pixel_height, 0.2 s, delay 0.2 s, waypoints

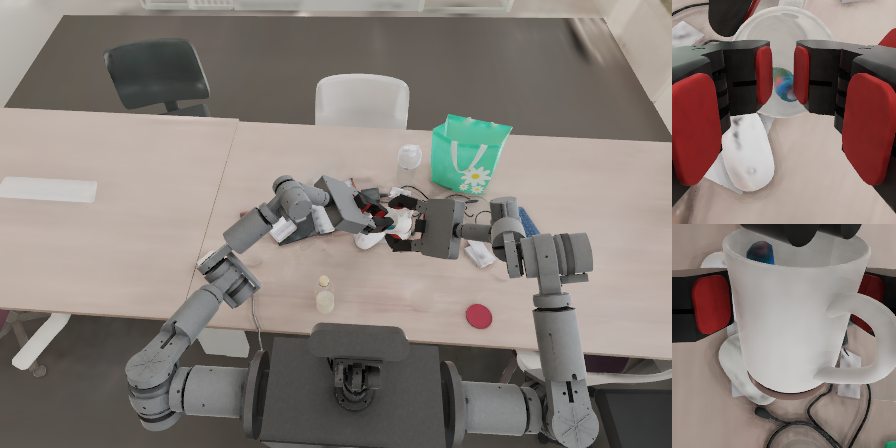R 189 1208 770, -56 66 51, 13 -54 83, 65. L 161 1163 759, 67 71 24, 33 0 -94, 36. Camera 1364, 0 84 54, 100 0 0

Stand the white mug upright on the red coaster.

R392222158500500501488 L385219206501501499510
